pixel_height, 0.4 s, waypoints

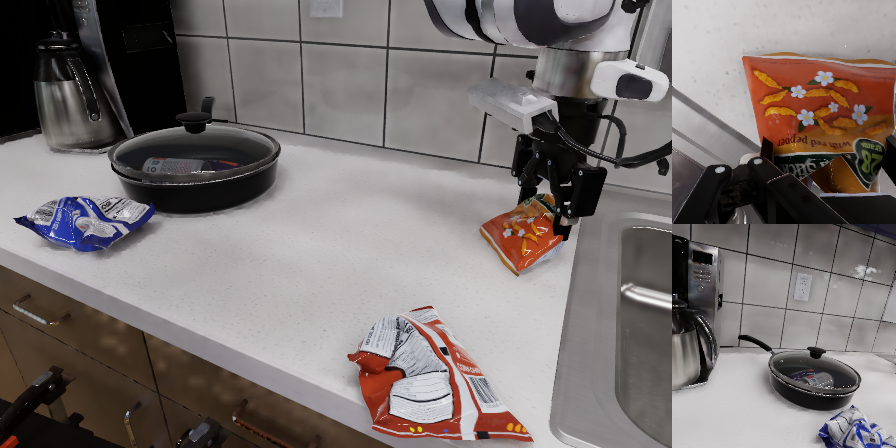R 265 284 530, -2 100 -1, -18 1 98, 74. Camera 323, 0 47 88, 100 1 0

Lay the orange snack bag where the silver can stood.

R542223039501500498439
